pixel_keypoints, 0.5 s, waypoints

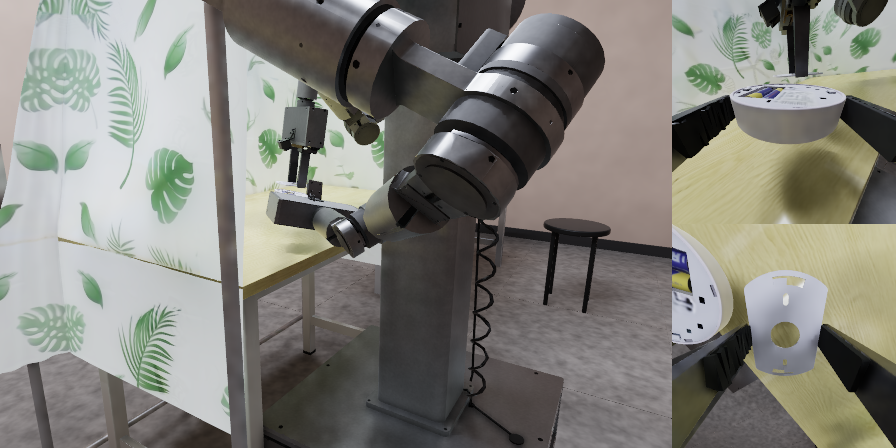R -92 -102 1042, -13 97 19, -42 -22 88, 58. L -75 -46 919, -32 -22 92, 93 14 35, 93. Camera 278, 0 -97 -24

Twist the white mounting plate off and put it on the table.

R457395575463470585453463574 L480484500486472497440461503
